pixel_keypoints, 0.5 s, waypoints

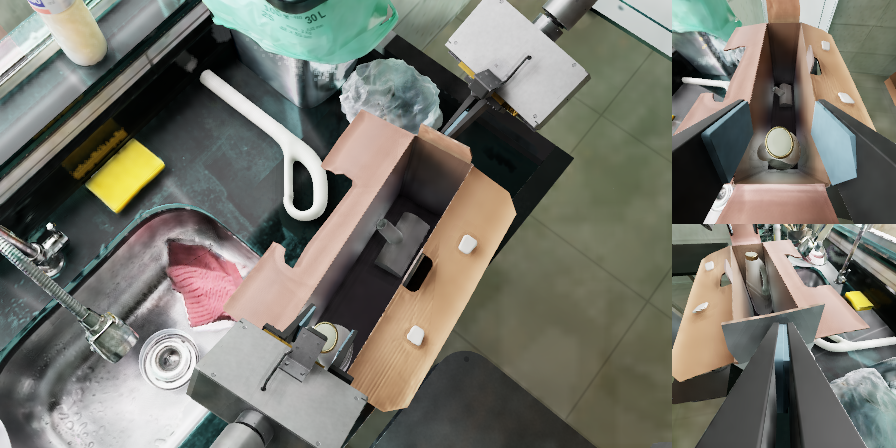R 150 -121 782, -62 69 36, -66 -72 24, 0. L -11 120 687, 41 -43 80, 85 50 -17, 47. Camera 940, 0 -33 -94

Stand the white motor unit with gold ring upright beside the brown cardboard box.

R679261488616382489604366489 L441763533518684529466635529
